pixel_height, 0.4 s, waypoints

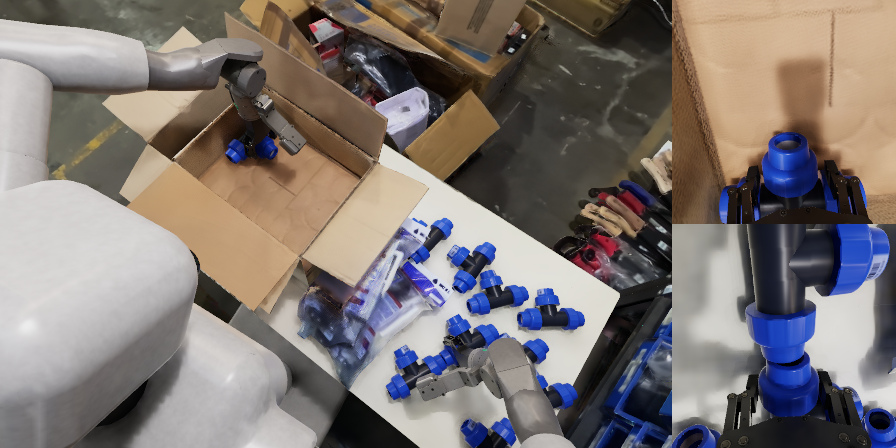R 280 1016 50, -9 98 17, -46 -20 87, 56. L -175 862 526, 0 100 0, -60 0 -80, 63. Camera 1058, 0 94 35, 100 0 0

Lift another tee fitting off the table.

R458352071501500500459 L262139222500500500499
